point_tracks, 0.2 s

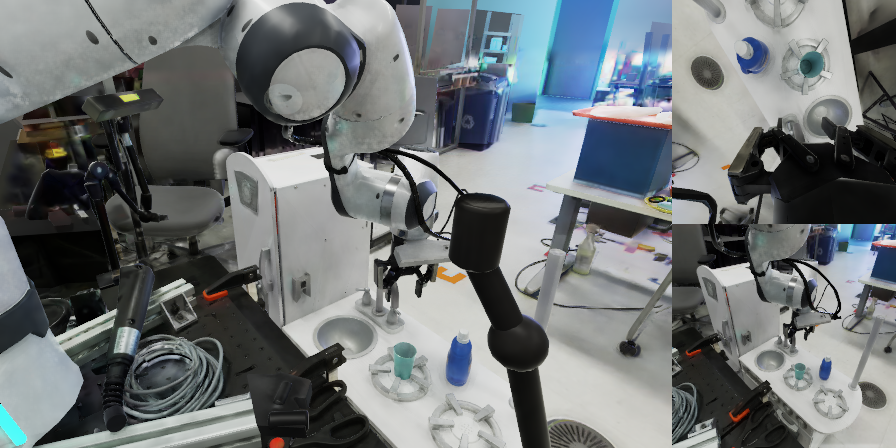R 153 164 898, -1 89 46, -97 9 -20, 70. Camera 677, 0 -91 -42
0: (408.3, 250.6, 0.843)
1: (421.6, 293.2, 0.907)
2: (384.5, 298.3, 0.889)

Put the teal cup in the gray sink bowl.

0: (411.2, 274.4, 0.770)
1: (426.3, 319.9, 0.831)
2: (384.5, 322.6, 0.823)
